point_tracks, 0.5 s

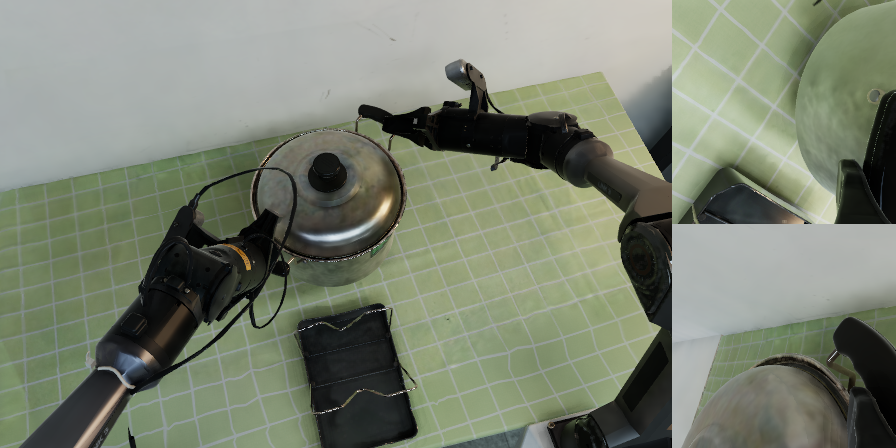R 89 -147 803, -84 -18 51, 52 1 85, 21. L -98 45 703, 15 -3 99, 51 -86 -11, 25. Camera 831, 0 -45 -89
0: (473.9, 132.5, 0.741)
1: (389.9, 122.9, 0.785)
2: (401.6, 127.4, 0.820)
10: (229.0, 269.2, 0.585)
11: (269.6, 243.9, 0.701)
12: (252.6, 273.2, 0.706)

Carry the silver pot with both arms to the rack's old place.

0: (534.5, 133.3, 0.748)
1: (452.8, 119.4, 0.805)
2: (457.7, 122.4, 0.822)
10: (288.0, 239.4, 0.601)
11: (317.8, 228.7, 0.718)
12: (309.3, 240.7, 0.720)
